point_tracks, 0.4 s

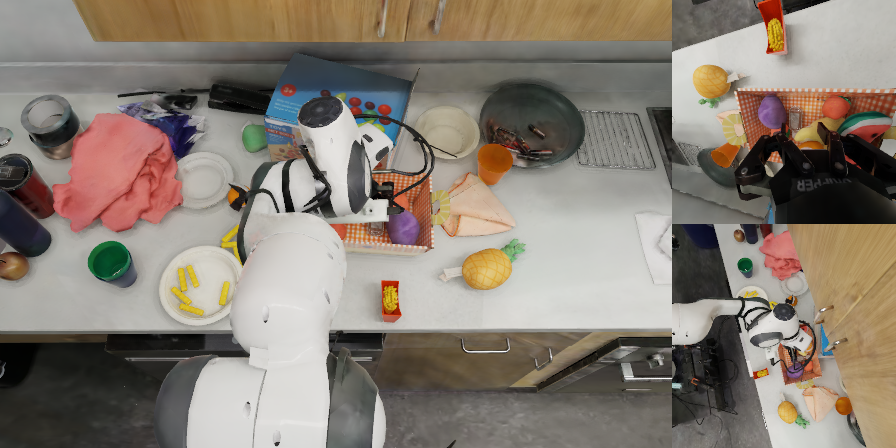R 62 -26 1089, 25 41 88, -96 3 26, 60. Camera 1073, 0 -46 -89
0: (353.5, 182.9, 0.984)
1: (385.8, 210.4, 1.078)
2: (347.6, 211.8, 1.099)

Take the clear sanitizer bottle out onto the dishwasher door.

0: (358.2, 195.1, 1.027)
1: (385.1, 220.5, 1.124)
2: (355.6, 221.6, 1.141)
